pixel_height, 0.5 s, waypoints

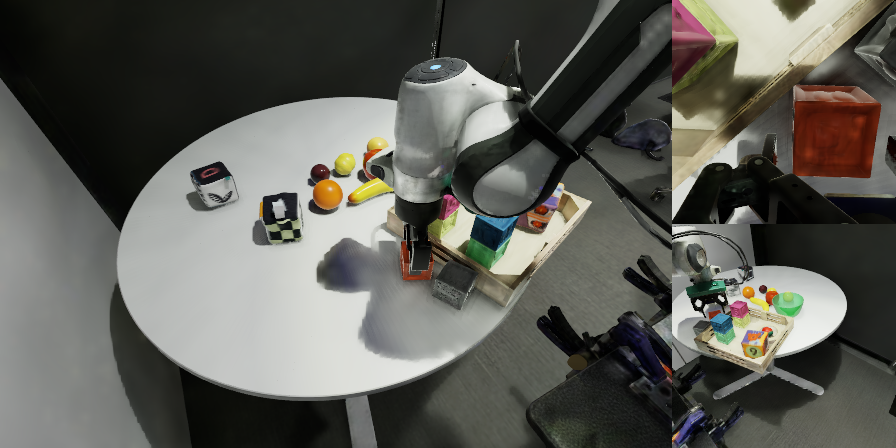R 103 510 409, 1 100 0, -1 0 -100, 80. Camera 554, -6 71 70, 100 8 0

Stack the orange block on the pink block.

R410258036499500500501
